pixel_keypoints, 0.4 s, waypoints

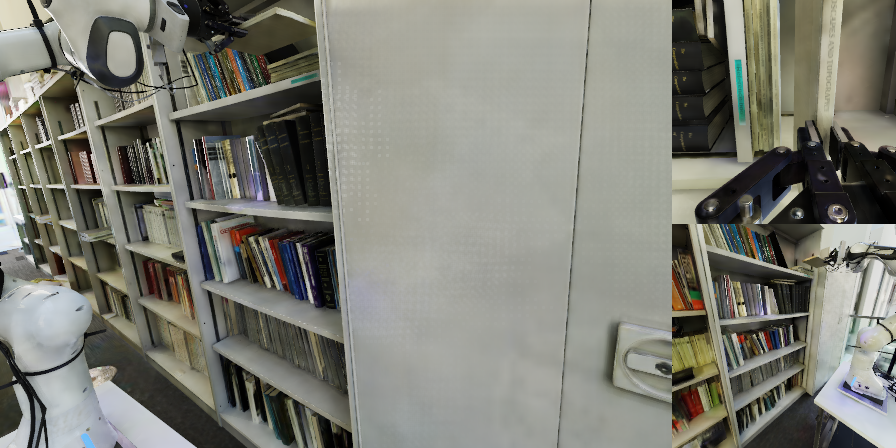R -212 -435 731, 62 -25 75, -10 -97 -24, 13. Camera 621, -9 -97 -22

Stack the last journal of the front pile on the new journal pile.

R399221627442241609440227614
